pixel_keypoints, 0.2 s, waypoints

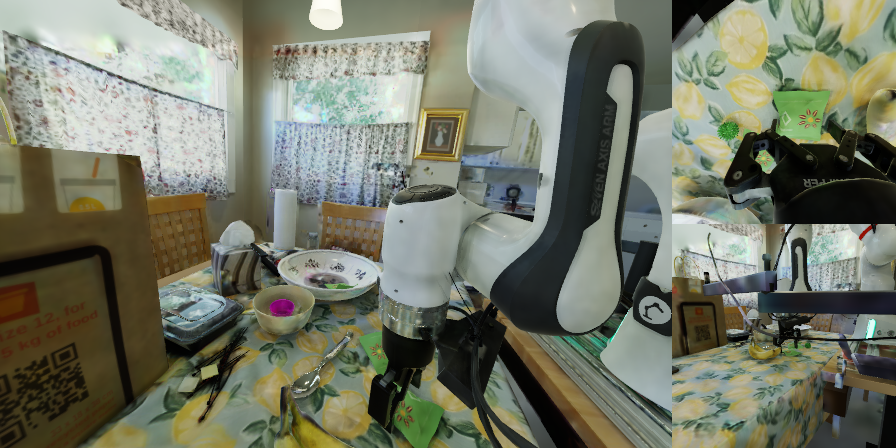R 104 290 379, 1 95 31, -68 23 -69, 88. Camera 370, 8 -97 -21

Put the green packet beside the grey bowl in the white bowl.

R572687497580741495547818494
